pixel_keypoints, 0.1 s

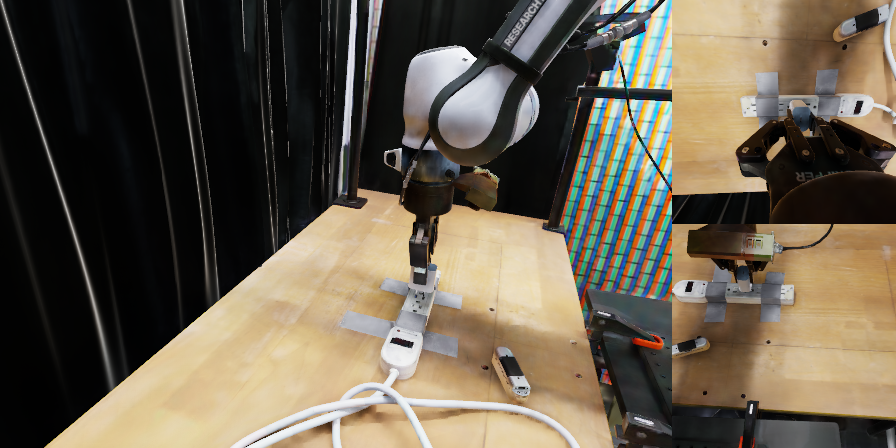R 145 82 709, 2 93 38, -35 36 -86, 28. Camera 426, 4 -92 -40

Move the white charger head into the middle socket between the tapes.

R590476502586571485584580519
